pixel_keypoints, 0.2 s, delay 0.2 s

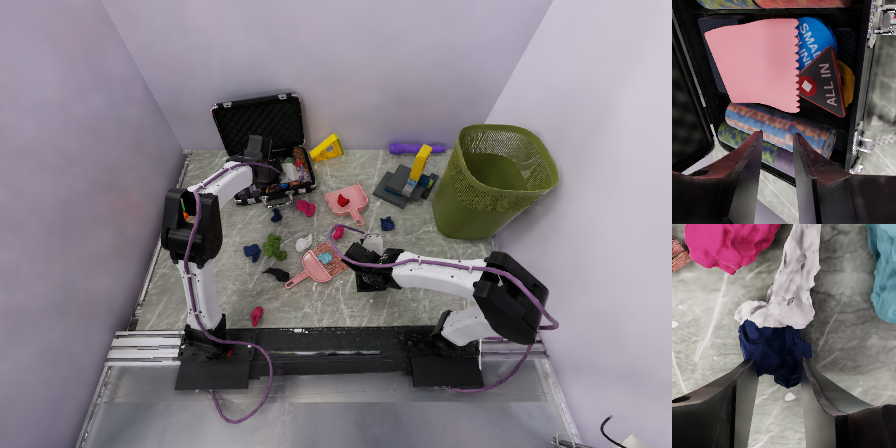R 95 182 869, -5 13 99, 100 -6 6, 32. L -239 -162 986, 12 -9 99, 12 99 7, 24. Camera 858, 2 -52 -86

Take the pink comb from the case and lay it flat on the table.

R538594500528589501534589499 L418428527432442525430419523
